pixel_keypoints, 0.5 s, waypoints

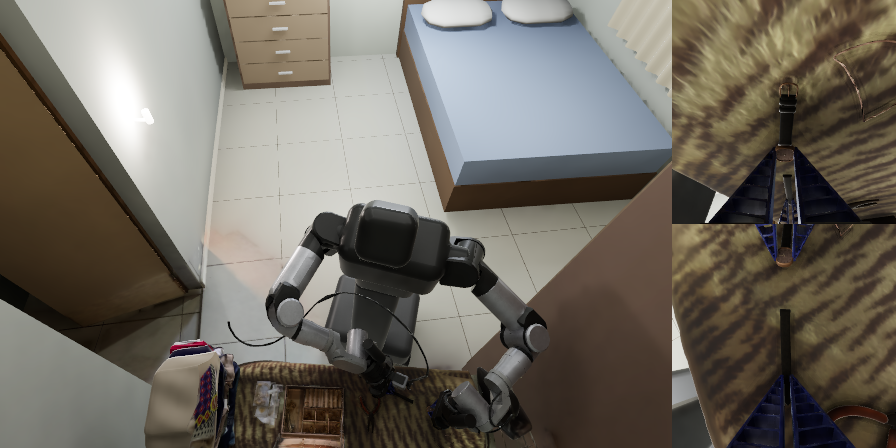R 196 582 1374, 53 66 53, -42 75 -51, 8. L 323 629 1334, -19 47 86, -47 73 -50, 19. Camera 1478, 0 -56 -83

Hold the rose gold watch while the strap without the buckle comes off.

R540727499558740503553760495 L610773499592789495598765502
